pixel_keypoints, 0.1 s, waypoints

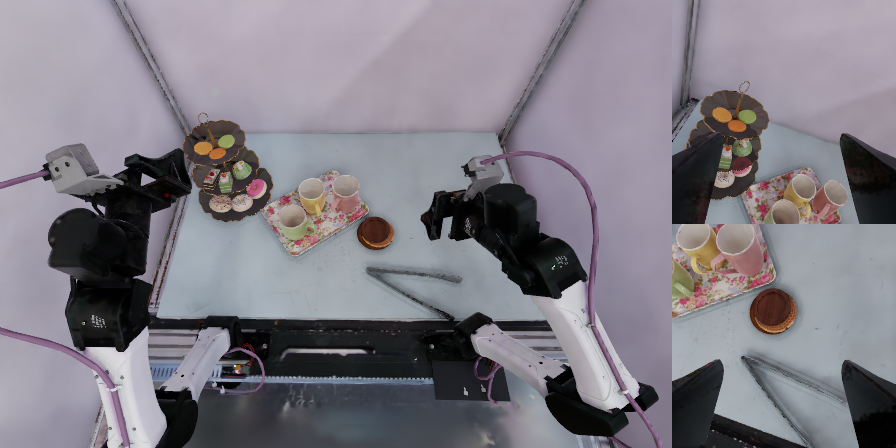R 229 -24 725, -29 -48 83, 96 -18 23, 84. L -303 -101 565, -14 -91 38, 92 -26 -28, 84. Camera 951, -2 -51 -86

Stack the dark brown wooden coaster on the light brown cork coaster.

R686553359621483356671486371 L307508468333385447281417455
